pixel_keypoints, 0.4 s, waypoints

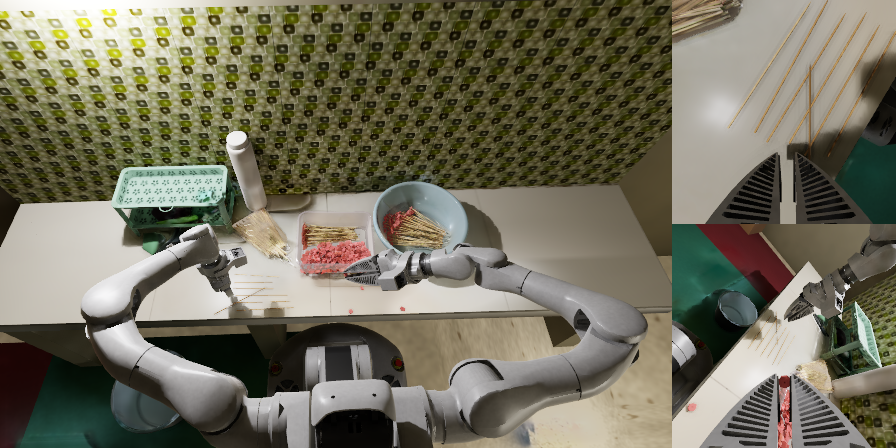R 38 145 1165, -80 16 58, -33 -92 -21, 12. L -358 226 1337, 0 55 84, 51 72 -47, 15. Camera 1293, 1 -54 -84

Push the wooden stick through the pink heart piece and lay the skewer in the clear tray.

R549568499514578498512570501 L383589492395620491389604494
